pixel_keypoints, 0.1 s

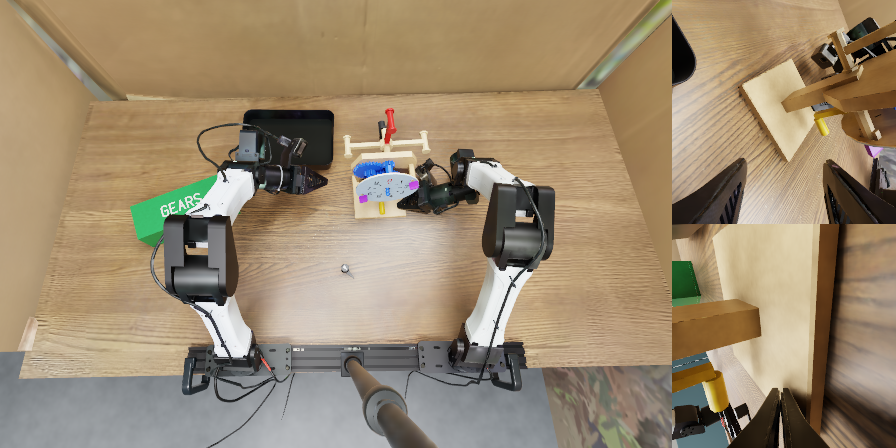R 178 -50 936, -82 22 53, 57 27 78, 0. L -45 -109 867, 87 -1 50, 49 19 -85, 47. Camera 893, -1 -33 -94

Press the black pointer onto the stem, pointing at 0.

R604457497559474492563478499 L438438480490449485476441490
